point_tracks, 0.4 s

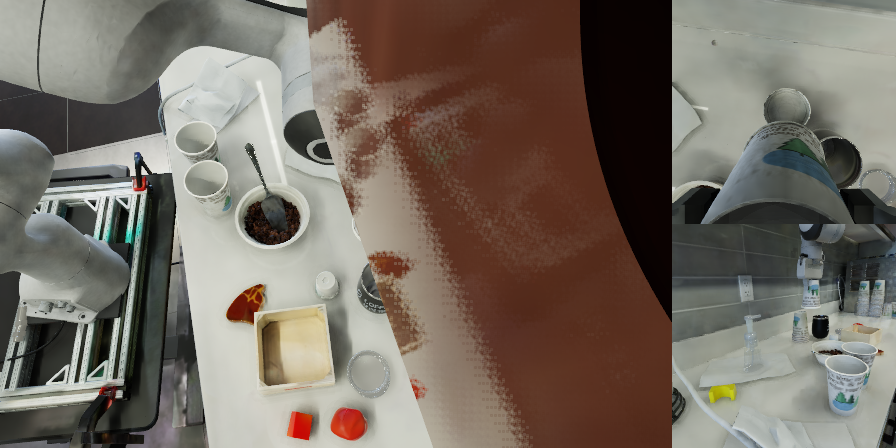R 76 -40 674, 0 44 90, 42 82 -40, 66. Camera 844, 0 -45 -89
0: (393.5, 153.5, 0.566)
1: (372.3, 177.2, 0.691)
2: (397.5, 220.6, 0.657)

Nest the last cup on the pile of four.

0: (427.8, 160.4, 0.613)
1: (401.5, 182.1, 0.737)
2: (426.2, 222.5, 0.703)
